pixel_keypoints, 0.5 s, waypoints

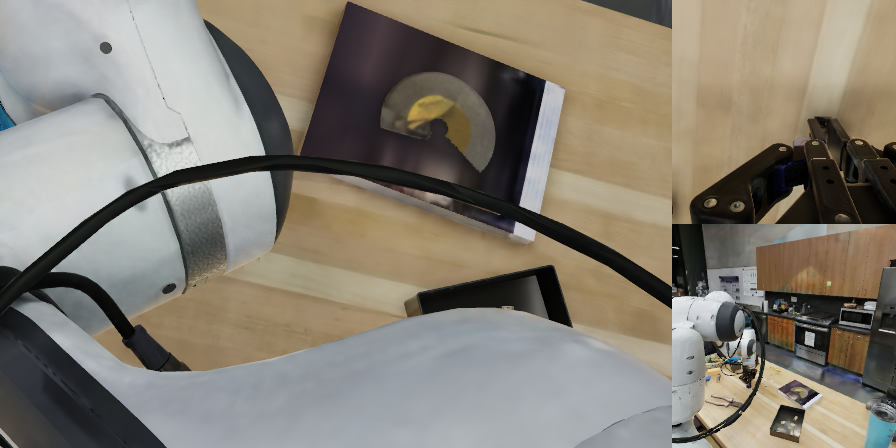R -186 -9 685, -26 32 91, -2 -95 33, 11. Camera 695, 26 -28 -92

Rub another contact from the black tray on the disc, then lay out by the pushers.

R244380490241496494243458489
